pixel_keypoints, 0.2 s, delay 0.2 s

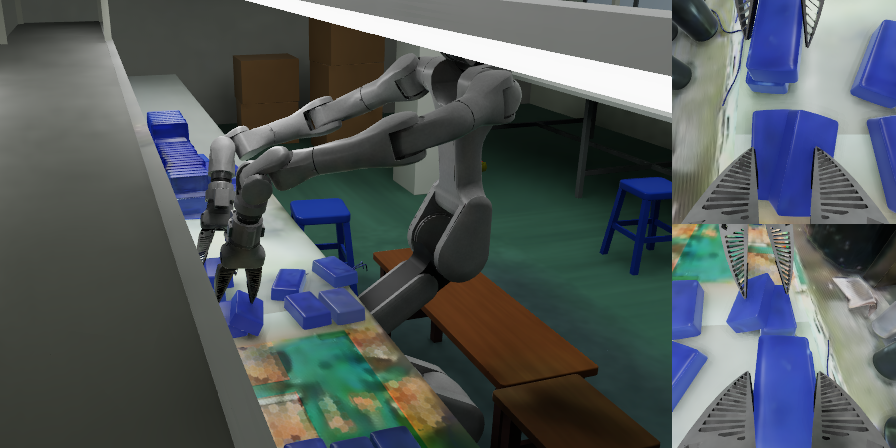R -312 120 1947, 1 95 -30, -98 -5 -20, 84. L -246 179 1789, -20 81 55, 94 0 34, 73. Camera 854, 0 -94 -34

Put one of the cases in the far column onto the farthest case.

R384504499400570499365567500 L417549505425610503385603502
